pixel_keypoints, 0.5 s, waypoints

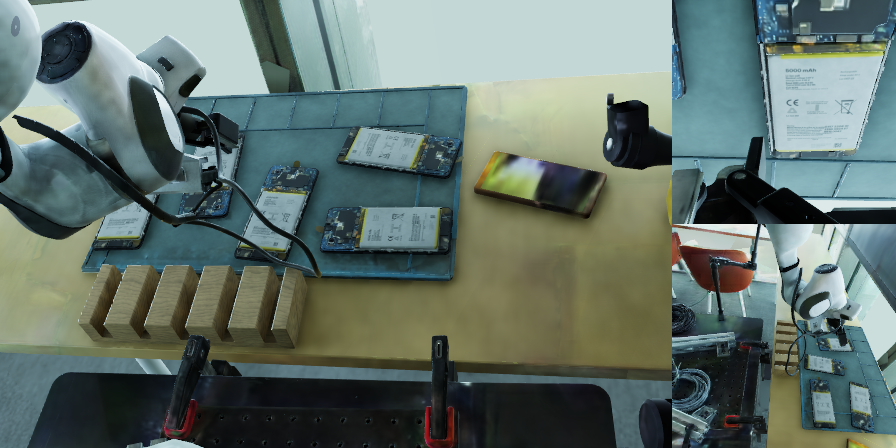R -191 -104 1023, 21 18 96, -98 5 20, 88. Camera 714, -19 -63 -75

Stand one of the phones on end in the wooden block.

R337407503408413506336423505
